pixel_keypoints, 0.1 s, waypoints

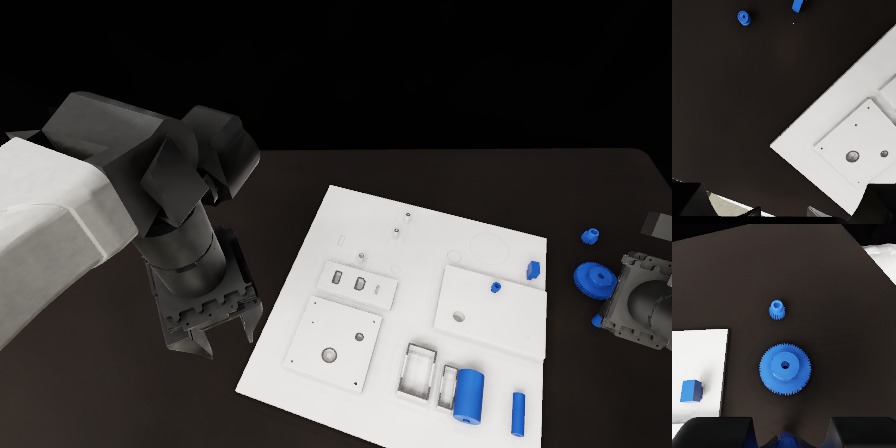R 376 124 544, 27 -10 96, 93 29 -23, 13. L -114 126 424, -2 56 83, 91 -34 25, 40. Camera 559, -1 -59 -80

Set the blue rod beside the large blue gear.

R814693514763637509779644515 L363609498422659500363696497
